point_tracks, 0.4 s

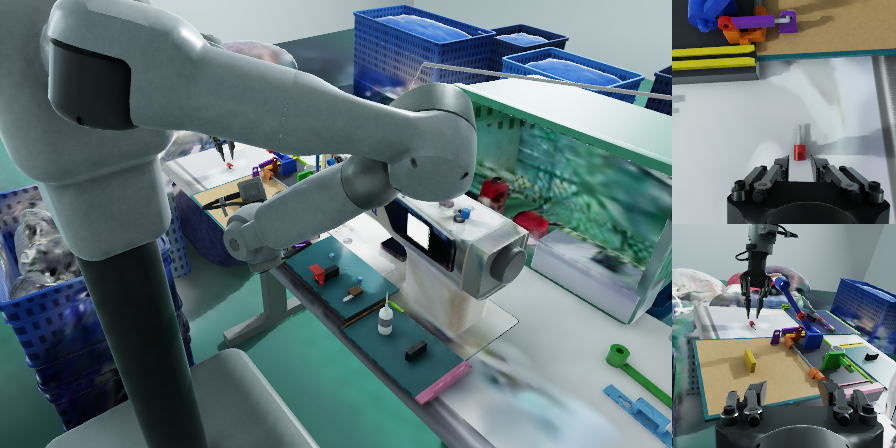R -152 -55 1099, -10 -23 97, 95 -30 3, 58. L -312 -194 1454, 14 91 38, -83 32 -46, 26. Camera 711, 0 -82 -58
0: (264.3, 209.8, 0.982)
1: (249.3, 204.3, 1.098)
2: (283.6, 193.5, 1.100)
10: (218.3, 115.5, 1.408)
11: (220.3, 159.0, 1.443)
12: (235.0, 154.9, 1.464)

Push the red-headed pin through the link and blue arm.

0: (264.2, 209.9, 0.982)
1: (249.4, 204.3, 1.098)
2: (283.5, 193.7, 1.100)
10: (219.2, 120.1, 1.413)
11: (221.2, 163.4, 1.447)
12: (235.9, 159.2, 1.469)
